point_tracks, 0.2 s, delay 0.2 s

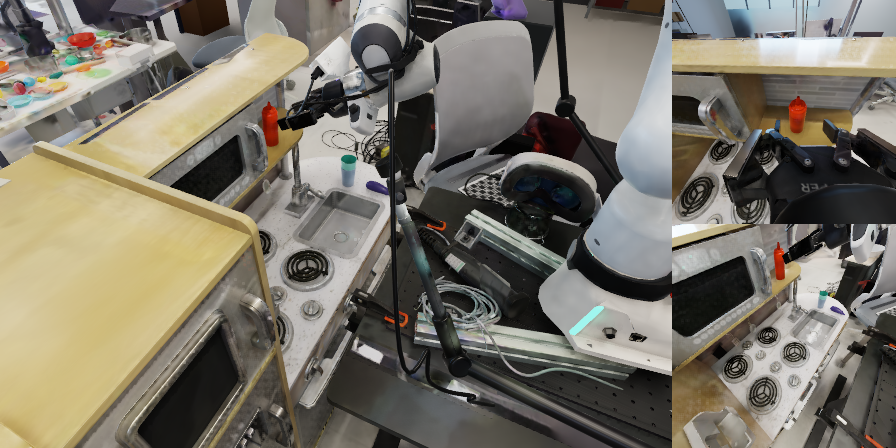R -109 -243 889, -86 11 51, 33 -65 69, 75. Camera 769, 0 -72 -69
0: (333.2, 101.2, 0.829)
1: (278.4, 125.5, 0.857)
2: (295.9, 106.0, 0.922)

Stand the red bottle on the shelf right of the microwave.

0: (355.3, 100.5, 0.811)
1: (298.1, 124.6, 0.837)
2: (314.2, 104.5, 0.903)
